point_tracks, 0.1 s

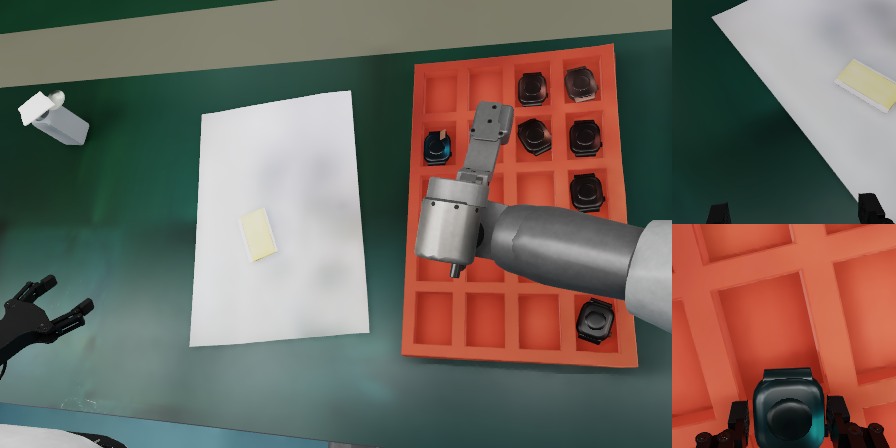R 202 -5 804, 35 -1 93, 92 16 -35, 44. L -382 100 837, 54 -53 65, 84 37 -39, 72. Camera 870, -29 -30 -91
0: (471.6, 220.7, 0.692)
1: (460.4, 216.9, 0.815)
2: (508.1, 224.4, 0.793)
10: (-11.2, 351.3, 0.759)
11: (89.0, 308.5, 0.819)
12: (45.9, 281.0, 0.855)

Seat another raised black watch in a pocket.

0: (472.2, 219.8, 0.692)
1: (468.1, 217.2, 0.812)
2: (501.2, 222.4, 0.796)
